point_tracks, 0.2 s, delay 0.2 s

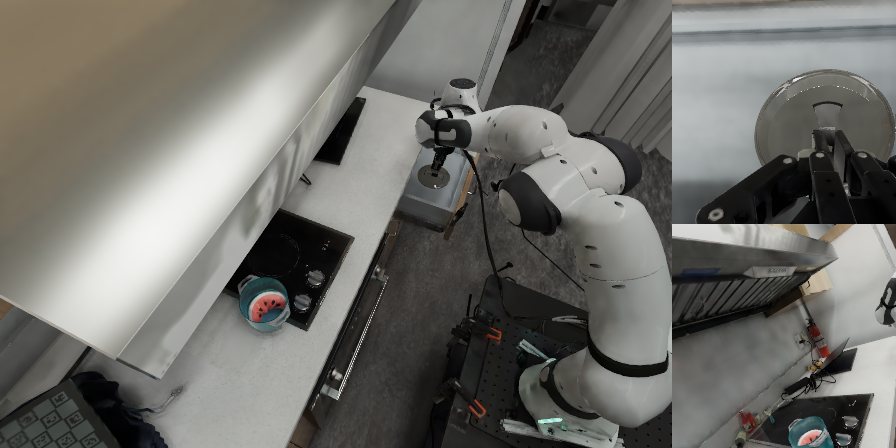R 344 -179 1222, 2 57 82, -43 75 -50, 12. Camera 1065, 0 -56 -83
0: (443.7, 146.2, 1.124)
1: (437.1, 169.2, 1.230)
2: (434.5, 175.3, 1.214)

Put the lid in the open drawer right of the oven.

0: (439.9, 157.8, 1.170)
1: (432.5, 180.1, 1.274)
2: (430.9, 184.0, 1.263)
